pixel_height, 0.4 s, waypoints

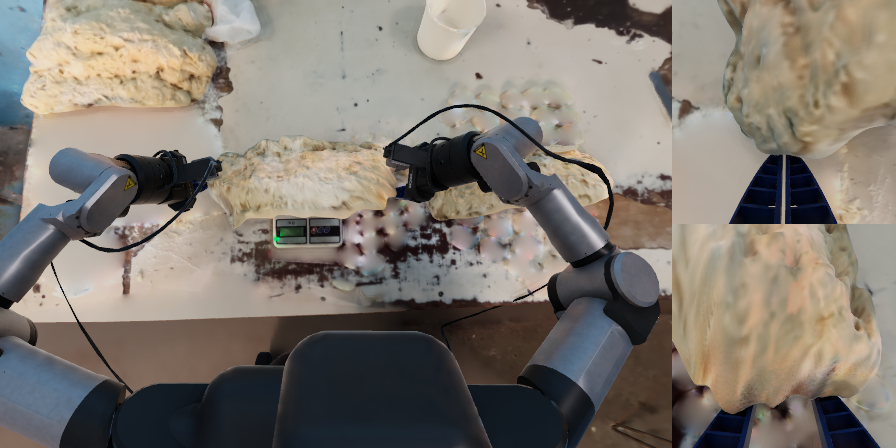R 131 850 292, -55 83 8, 16 0 99, 45. L -287 857 291, 33 90 28, 28 19 -94, 3. Camera 906, 1 97 22, 100 -1 0

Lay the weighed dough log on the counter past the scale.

R386179079501498504501 L209178071502502496499
